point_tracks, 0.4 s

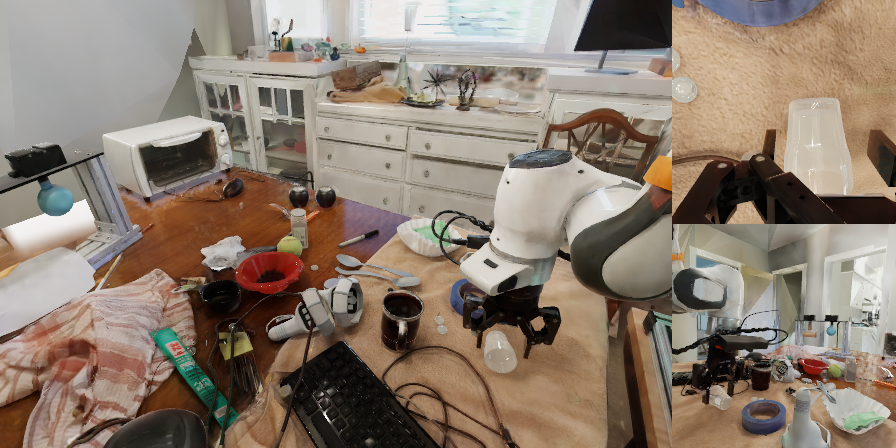R 290 216 594, 9 87 49, 93 11 -36, 66. Camera 528, -1 -86 -51
0: (513.1, 294.7, 0.536)
1: (475.2, 341.7, 0.609)
2: (529.4, 353.5, 0.578)

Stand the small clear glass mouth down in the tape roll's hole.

0: (506.1, 275.6, 0.608)
1: (473.9, 338.0, 0.618)
2: (526.5, 347.5, 0.593)
